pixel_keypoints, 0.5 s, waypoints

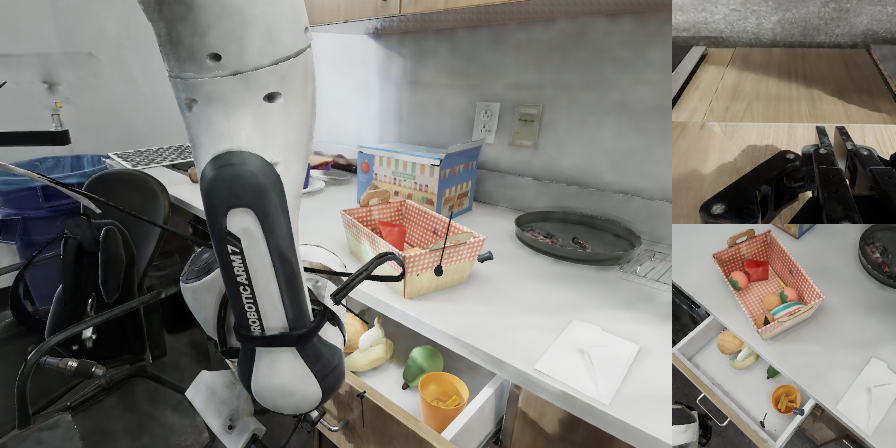R -45 306 627, 28 78 56, -68 -25 69, 10. Camera 589, -1 -93 -36

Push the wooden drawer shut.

R492689608521750610511738602
